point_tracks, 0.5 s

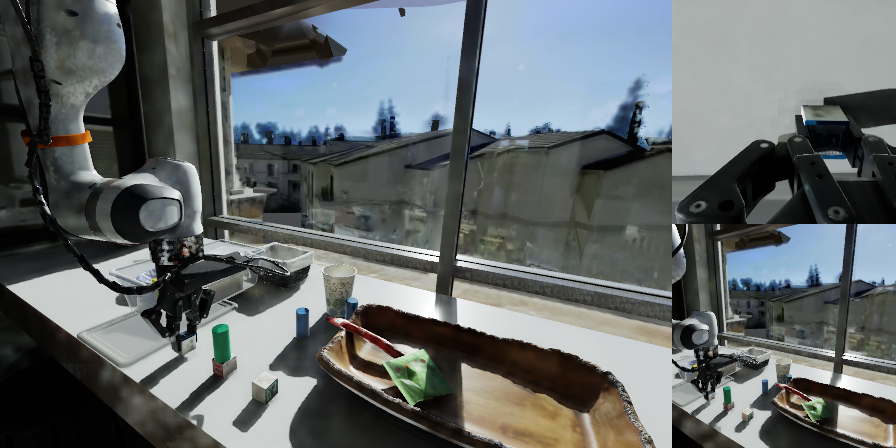R -299 230 577, -3 98 20, -49 15 -86, 30. Camera 389, 2 -98 -22
0: (180.1, 283.2, 0.554)
1: (195.8, 334.3, 0.598)
2: (172.0, 346.8, 0.556)

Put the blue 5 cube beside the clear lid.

0: (182.8, 287.1, 0.560)
1: (192.6, 340.2, 0.594)
2: (183.2, 345.4, 0.578)
